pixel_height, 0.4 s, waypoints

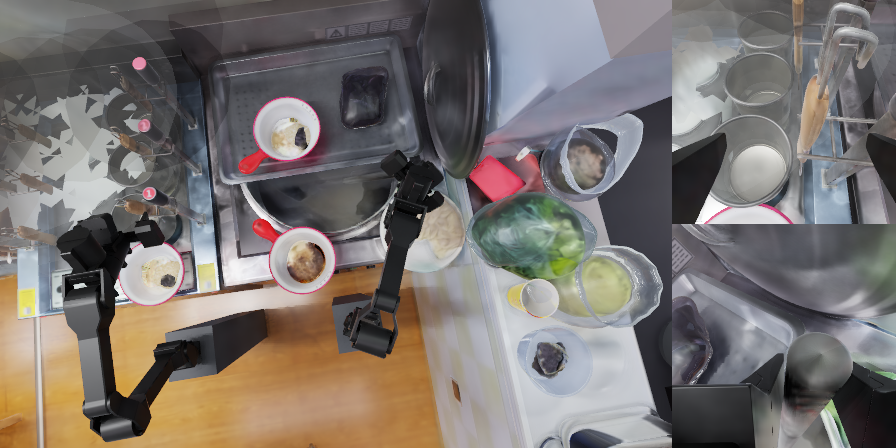R 214 966 311, 29 59 75, 71 40 -58, 22. L -491 865 151, -15 64 75, 98 0 19, 85. Camera 1146, 0 99 16, 100 0 0

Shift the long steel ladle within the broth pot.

R392200179519487485495 L126220281500500500500
